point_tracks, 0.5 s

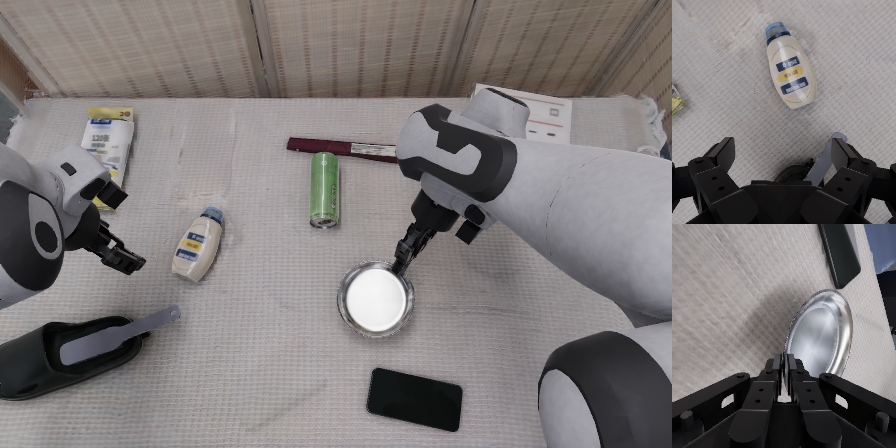R 115 72 832, -38 76 53, -54 29 -79, 5. L -335 33 731, 12 30 95, 75 59 -28, 85. Camera 861, -1 -40 -92
0: (434.1, 212.5, 0.768)
1: (404.0, 262.3, 0.842)
2: (397.9, 267.4, 0.822)
10: (69.3, 222.1, 0.617)
11: (141.5, 266.5, 0.716)
12: (99.6, 225.6, 0.746)

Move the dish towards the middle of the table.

0: (402.0, 208.6, 0.785)
1: (368.6, 252.3, 0.862)
2: (362.0, 255.0, 0.847)
10: (69.3, 222.0, 0.617)
11: (141.6, 266.5, 0.716)
12: (99.5, 225.4, 0.746)
